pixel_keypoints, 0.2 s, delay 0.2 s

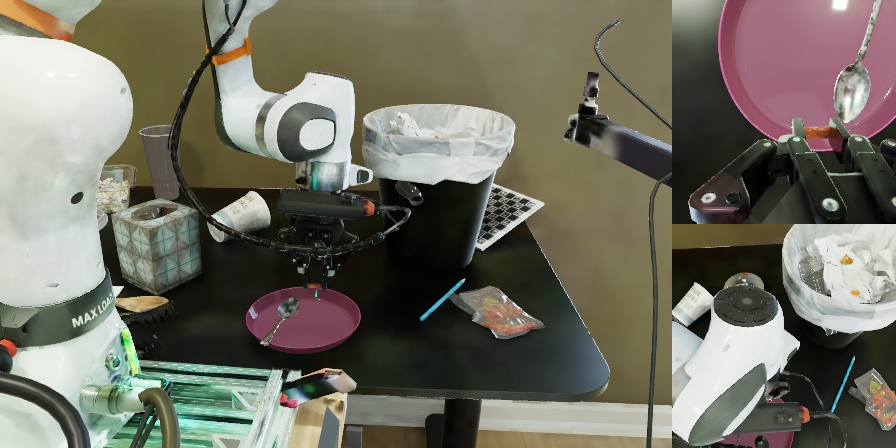R -35 98 1059, -7 95 31, -100 -9 3, 27. Camera 562, 0 -92 -40

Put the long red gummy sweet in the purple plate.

R487499470493601471473598473
